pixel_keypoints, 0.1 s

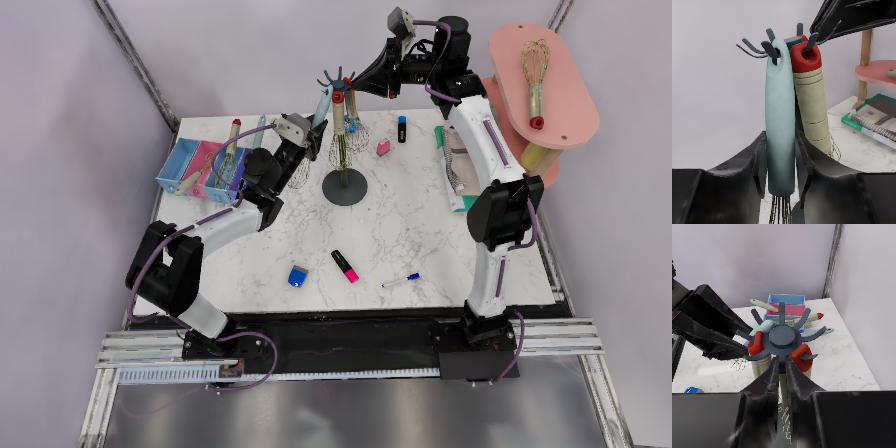R 47 -303 787, -99 -7 9, 11 -87 48, 6. L -40 -235 837, 53 -84 11, 85 52 -12, 24. Camera 956, -3 -48 -88

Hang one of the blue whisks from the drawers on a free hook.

R578292500521294502522284498 L460415524488348501481342498
